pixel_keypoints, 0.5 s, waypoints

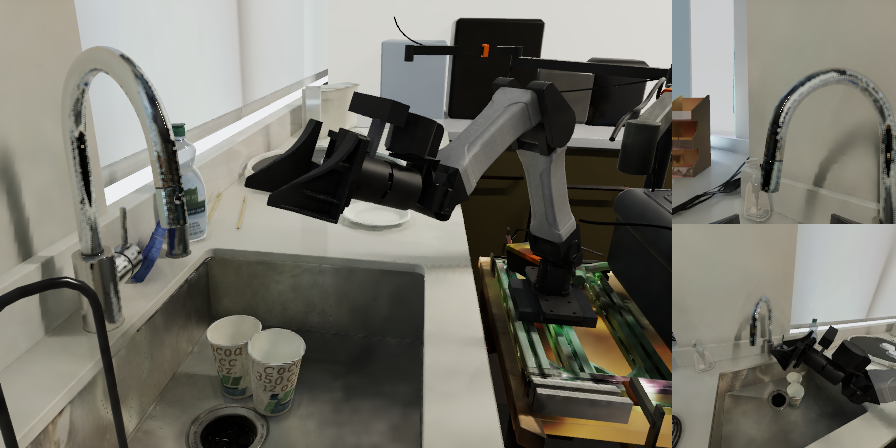R -80 -36 591, -84 -16 -52, -46 -32 83, 74. Camera 403, 1 -93 -36

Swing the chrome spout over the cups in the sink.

R511516476438513472409473475
